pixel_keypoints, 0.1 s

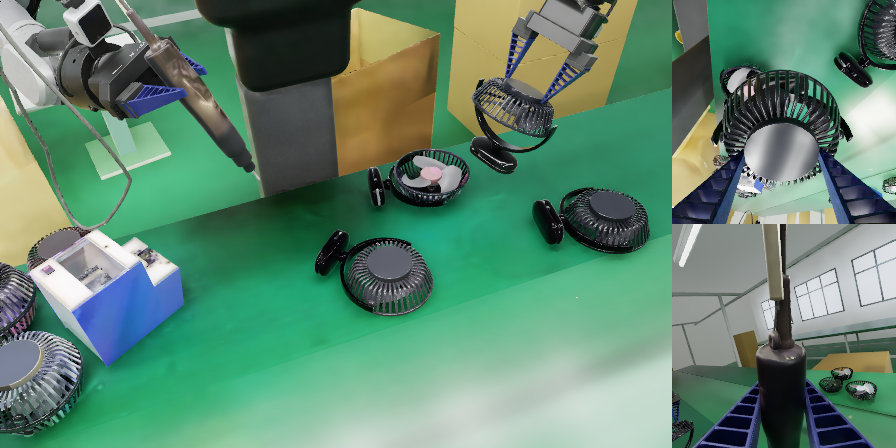R -169 -165 617, 76 12 -63, -48 76 -43, 37. L 318 -229 893, -35 76 54, 63 62 -47, 74. Camera 700, -6 -73 -68

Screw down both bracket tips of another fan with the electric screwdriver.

R300294500360278487349295513 L733205535709319542684298523
